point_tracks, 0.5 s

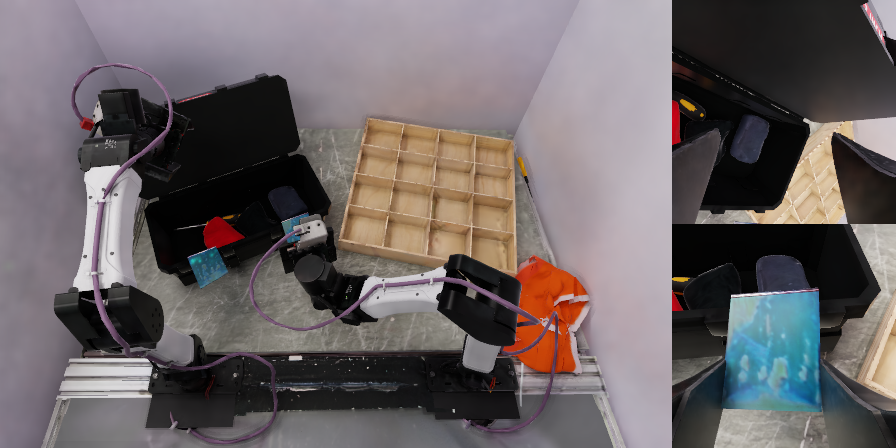R -78 38 928, -33 -70 64, 94 -28 18, 65. L -330 -166 853, -12 -30 95, 43 -87 -23, 85. Camera 956, 1 -52 -86
0: (317.6, 281.9, 0.851)
1: (283.9, 245.9, 0.920)
2: (319.6, 235.1, 0.935)
10: (162.7, 152.9, 0.739)
11: (187.8, 121.8, 0.841)
12: (170.8, 167.7, 0.865)

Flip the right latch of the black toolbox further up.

0: (315.4, 268.6, 0.824)
1: (288.3, 240.6, 0.915)
2: (315.6, 232.3, 0.926)
10: (177.0, 118.4, 0.758)
11: (181.9, 92.7, 0.857)
12: (188.7, 143.5, 0.885)
